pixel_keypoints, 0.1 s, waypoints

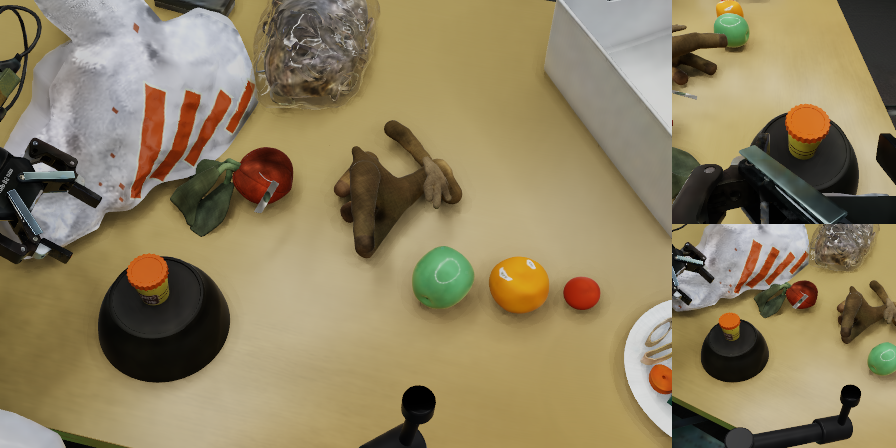R -294 7 1161, 83 49 27, -27 78 -57, 75. Camera 1124, 0 -59 -81

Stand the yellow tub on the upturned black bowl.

done
